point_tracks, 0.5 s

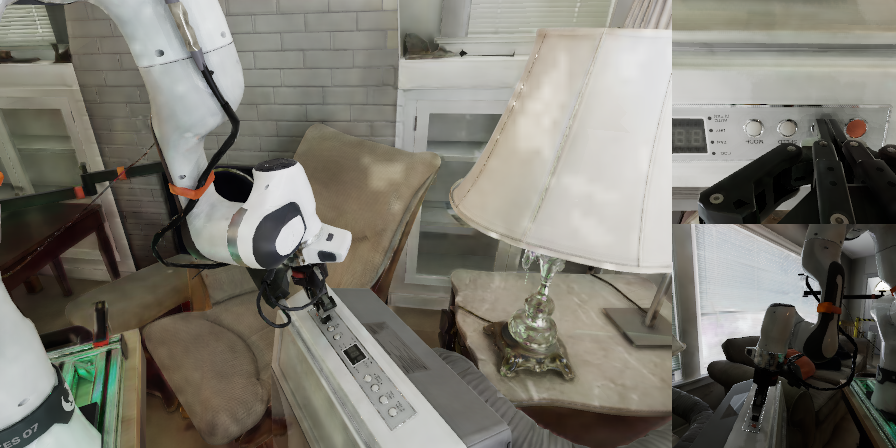R -24 186 789, 20 81 54, -46 -41 79, 0. Camera 793, -2 -89 -46
0: (309.9, 271.4, 0.724)
1: (326.3, 318.7, 0.781)
2: (321.9, 312.7, 0.797)

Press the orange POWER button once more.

0: (304.0, 257.3, 0.722)
1: (319.9, 305.9, 0.780)
2: (315.7, 300.2, 0.796)
